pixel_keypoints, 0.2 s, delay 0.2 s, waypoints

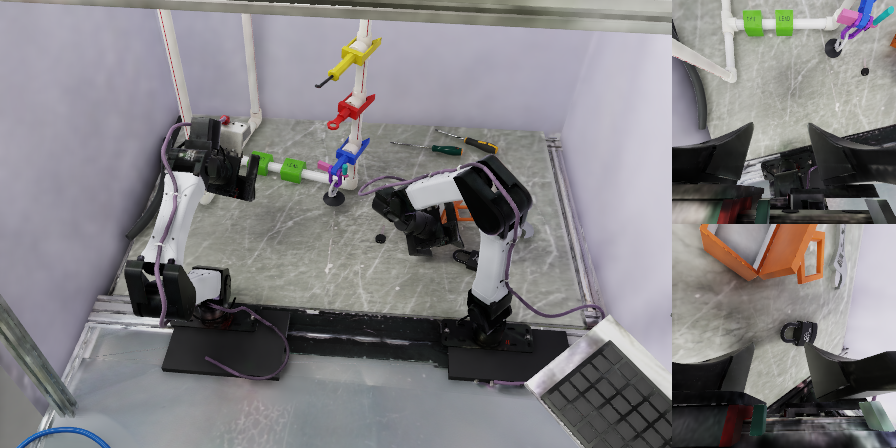R 264 56 1465, 57 18 81, 82 -26 -51, 81. L -229 -78 1346, 24 -1 97, 95 23 -23, 87. Camera 1165, -1 -68 -74

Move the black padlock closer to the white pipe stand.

R596506479596541474629513492 L375444500421457500377439500
